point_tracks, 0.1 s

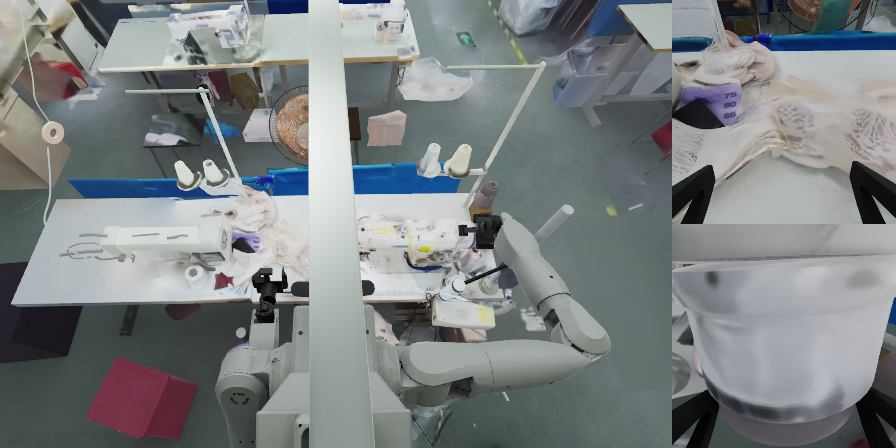R 572 40 1427, 0 19 98, -1 -98 19, 90. L -262 190 1443, -3 -64 77, 100 -3 2, 89. Camera 1471, -1 -51 -86
0: (490.3, 228.7, 1.309)
1: (478.6, 247.4, 1.417)
2: (476.4, 220.5, 1.437)
10: (268.5, 293.8, 1.350)
11: (285.2, 270.2, 1.444)
12: (258.4, 271.0, 1.441)

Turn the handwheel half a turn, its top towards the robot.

0: (490.4, 236.0, 1.307)
1: (477.6, 248.5, 1.426)
2: (477.1, 222.1, 1.427)
10: (268.5, 293.8, 1.350)
11: (285.3, 270.2, 1.444)
12: (258.4, 271.0, 1.441)
